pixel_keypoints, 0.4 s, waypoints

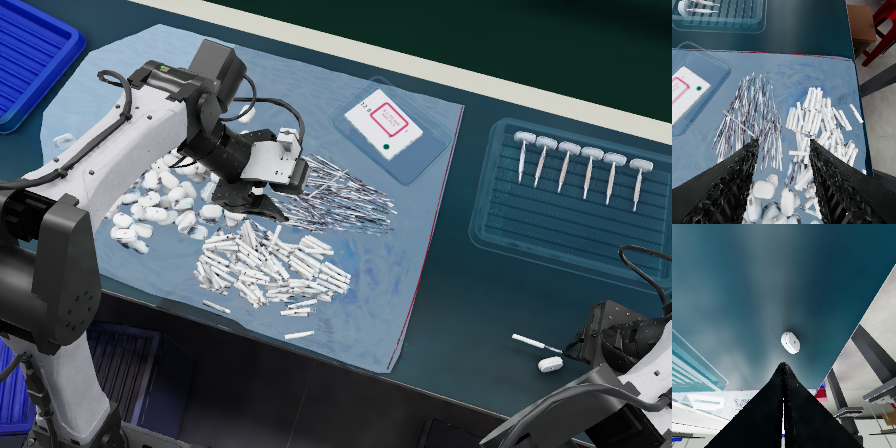R 310 170 822, -30 26 92, -33 87 -35, 2. L -69 -34 852, 60 47 65, -29 88 -37, 53. Camera 890, 0 -36 -93

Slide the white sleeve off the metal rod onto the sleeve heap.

R756637511688637504686656507 L406402487460507490476432490
